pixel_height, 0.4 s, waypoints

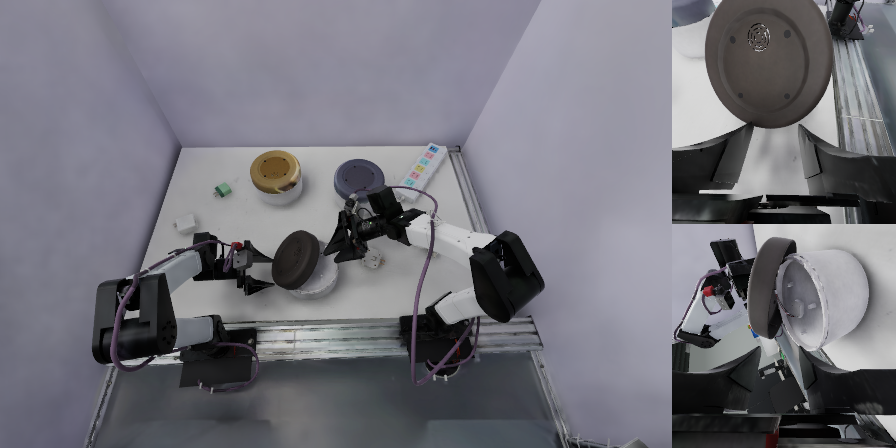R 3 707 325, -89 44 -12, 44 90 4, 61. L -182 785 300, 95 26 16, 16 2 -99, 71. Camera 857, 1 86 51, 100 -2 0

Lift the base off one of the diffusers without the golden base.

R334252155502499499499 L269272071498499500499
